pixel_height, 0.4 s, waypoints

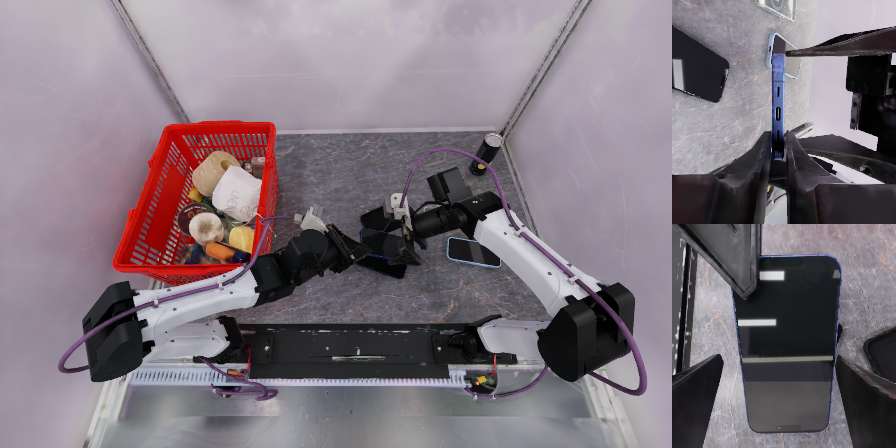R 110 676 323, -83 55 -3, -1 3 100, 83. L 47 664 306, 67 41 62, 48 -88 5, 8. Camera 851, -2 87 49, 100 3 0

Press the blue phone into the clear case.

R389244173500500498501 L366248195501502496492
